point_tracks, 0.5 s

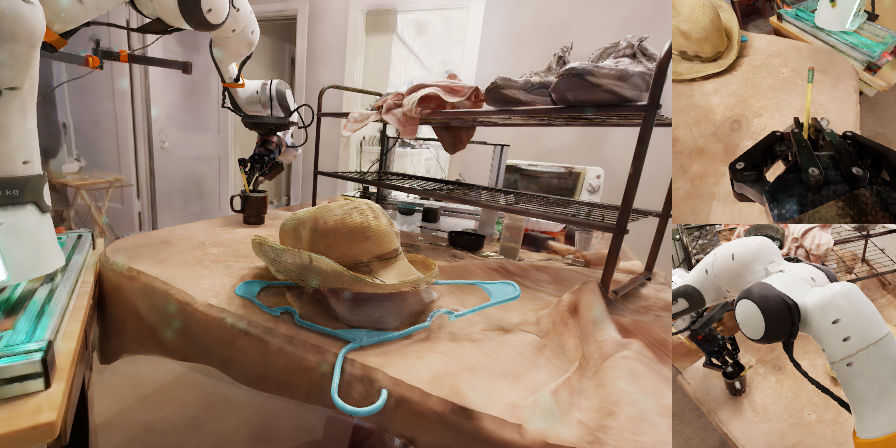R -224 -104 951, -19 78 -59, -98 -10 18, 21. Camera 245, 7 -97 -23
0: (265.5, 154.7, 1.022)
1: (258.9, 185.5, 0.947)
2: (244.6, 184.2, 0.955)

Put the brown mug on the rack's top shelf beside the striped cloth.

0: (265.1, 153.9, 1.022)
1: (258.2, 184.8, 0.947)
2: (244.0, 183.4, 0.955)
